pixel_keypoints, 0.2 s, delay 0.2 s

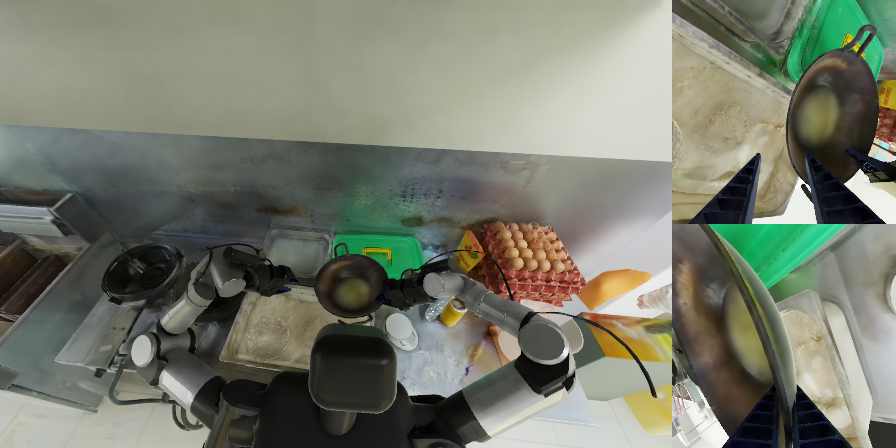R 152 271 970, -53 31 79, 65 75 14, 11. L -145 207 919, 49 28 83, 73 -65 -21, 42. Camera 1144, 0 -68 -73

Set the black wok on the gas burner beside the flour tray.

R553591527528595523533601522 L441586514471584510459602507
